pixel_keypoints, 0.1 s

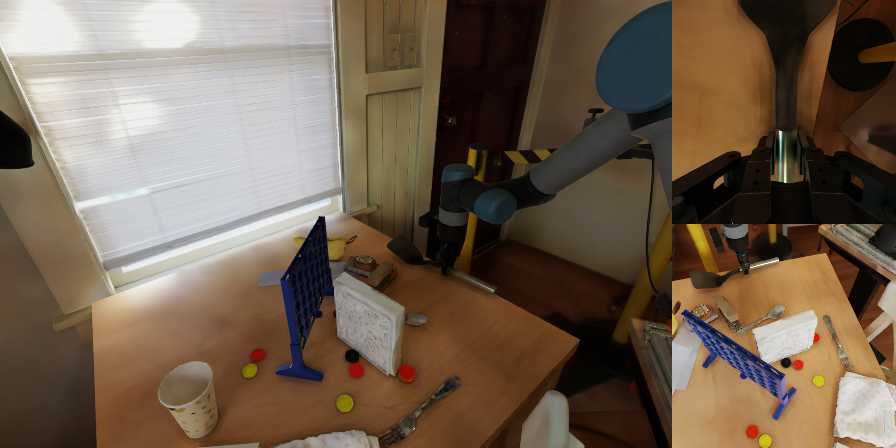R 324 127 947, 7 89 46, 72 -36 59, 18. Camera 591, -6 -89 -46

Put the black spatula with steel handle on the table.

R618501479612558485615554475
